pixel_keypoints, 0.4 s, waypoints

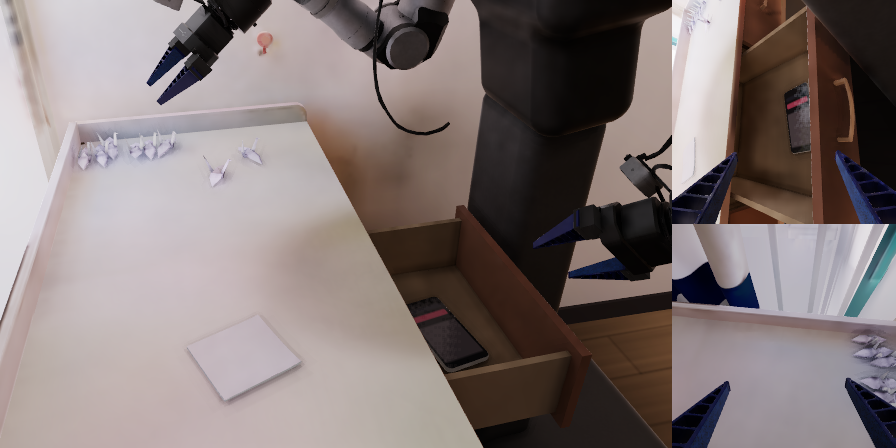R -292 -220 963, -73 69 3, -40 -46 79, 103. L 301 46 803, -68 24 70, 71 46 53, 92. Camera 516, 0 -85 -53

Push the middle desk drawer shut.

L824527499753589497709533497
